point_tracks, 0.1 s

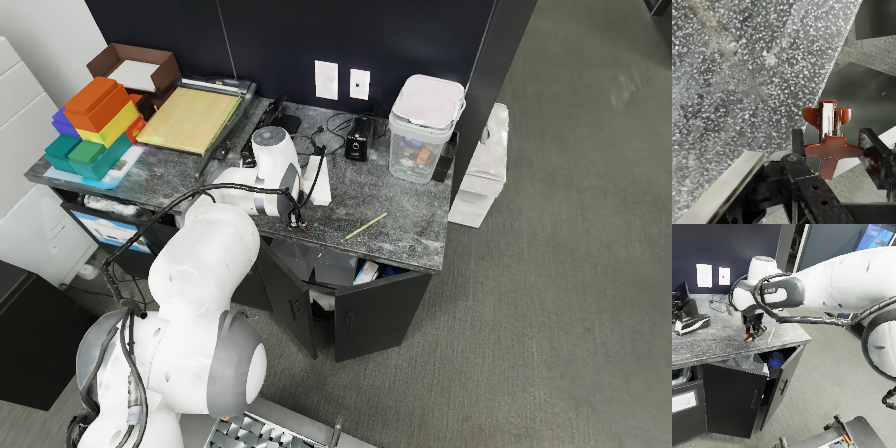R -107 -11 1040, 8 48 87, 13 87 -48, 37. Camera 1017, 0 -58 -82
0: (289.9, 196.8, 0.935)
1: (297.2, 211.3, 1.054)
2: (298.7, 228.8, 1.026)

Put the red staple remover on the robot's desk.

0: (288.4, 198.2, 0.920)
1: (296.9, 218.7, 1.030)
2: (297.5, 224.9, 1.020)
